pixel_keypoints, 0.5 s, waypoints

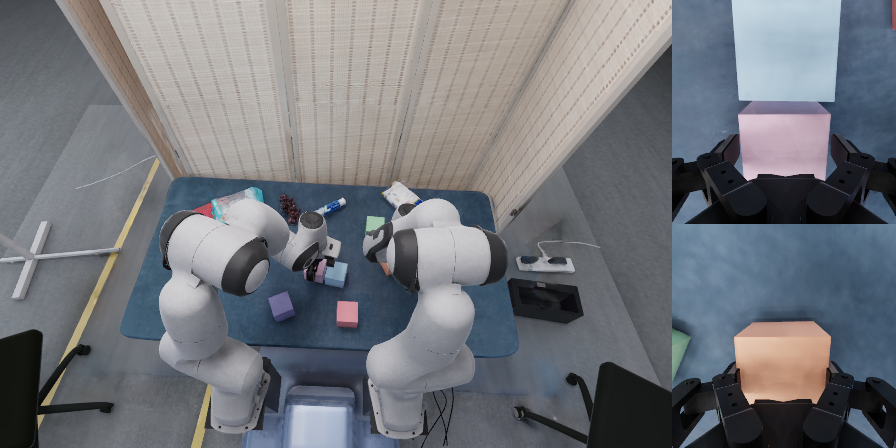R 213 134 1310, -2 53 85, 39 78 -48, 64. L -76 161 1286, -2 53 85, -22 83 -52, 85. Camera 1231, 2 -53 -85

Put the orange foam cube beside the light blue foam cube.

R558528475550540475556564479 L477538473474582475481543476
